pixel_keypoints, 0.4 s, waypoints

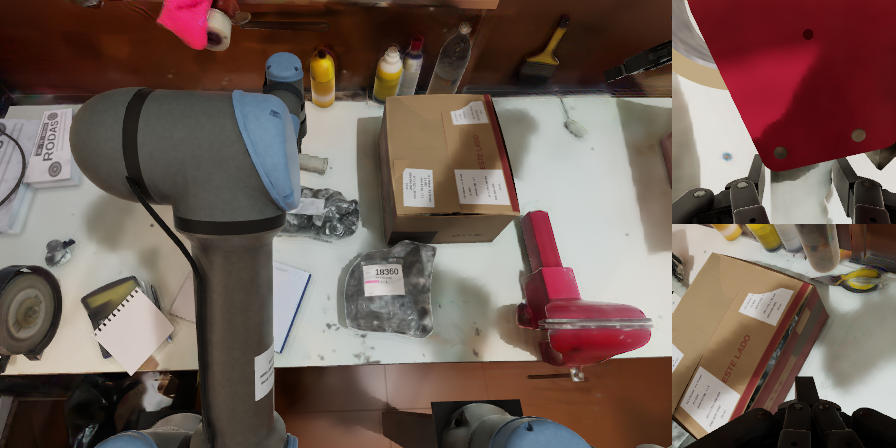R 534 -289 719, -51 11 85, 80 -30 52, 0. L -112 -181 1033, -2 45 89, 15 -88 45, 48. Camera 890, 2 -44 -90

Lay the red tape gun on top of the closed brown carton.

R854229500771278498778277502 L480316381484363386480375403
